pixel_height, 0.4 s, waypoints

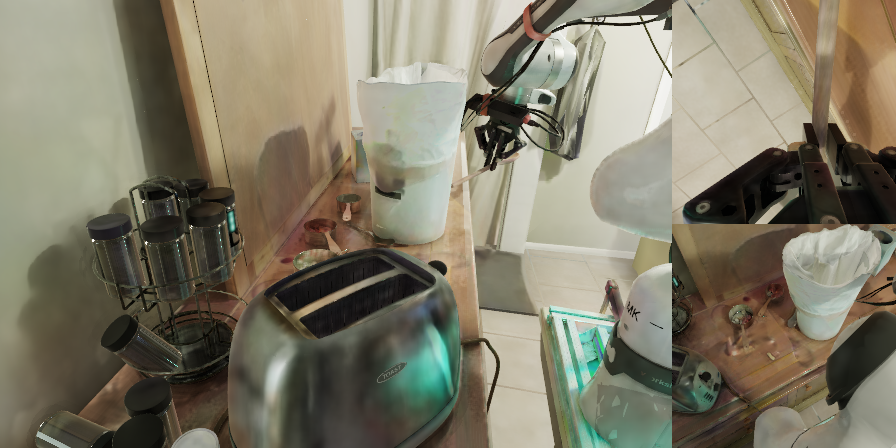R 389 337 1044, -12 98 14, -69 -19 70, 13. Camera 426, -1 43 90, 100 2 0

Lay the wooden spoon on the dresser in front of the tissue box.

R447161058506497504487
